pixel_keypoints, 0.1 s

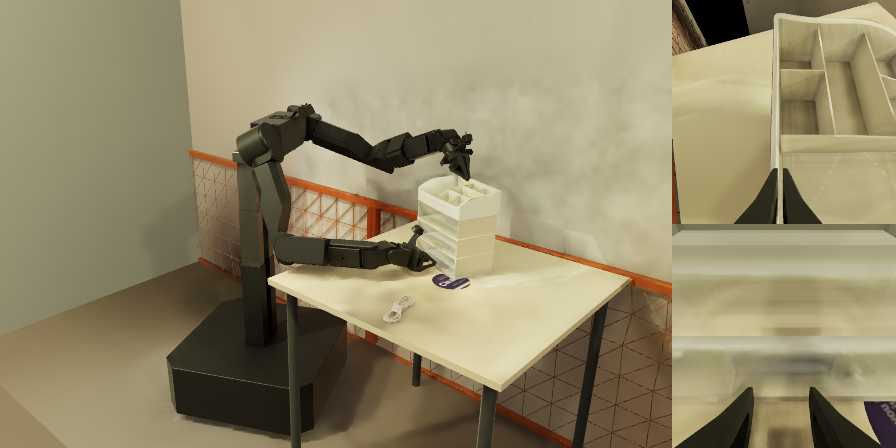R 306 120 1932, 85 19 48, 41 31 -86, 36. L 432 -155 1954, 32 83 -46, -91 15 -38, 3. Base. Camera 798, 0 -94 -34

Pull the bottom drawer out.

R565546501588549503600561498 L614392500627435502630435500 B500500500
